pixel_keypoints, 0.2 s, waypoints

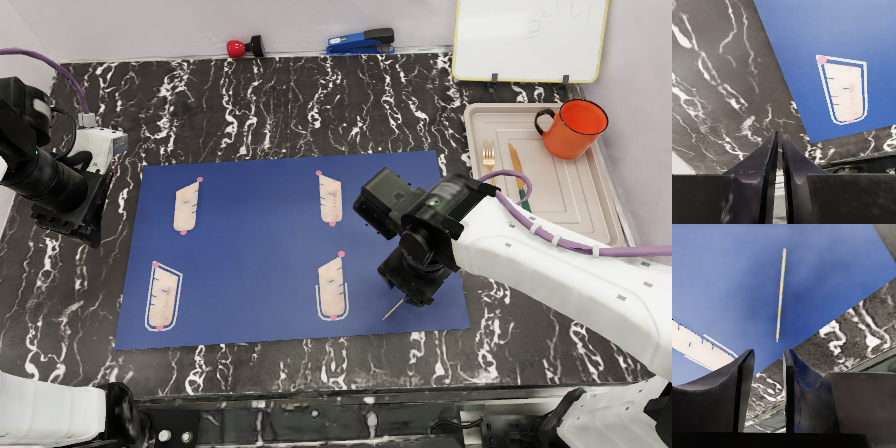R 105 94 650, 14 27 95, 73 62 -28, 24. L -360 17 644, 6 30 95, 96 24 -13, 0. Camera 702, -1 -44 -90

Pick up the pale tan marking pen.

R563581498557588497577615496 L204478500267520500255515500
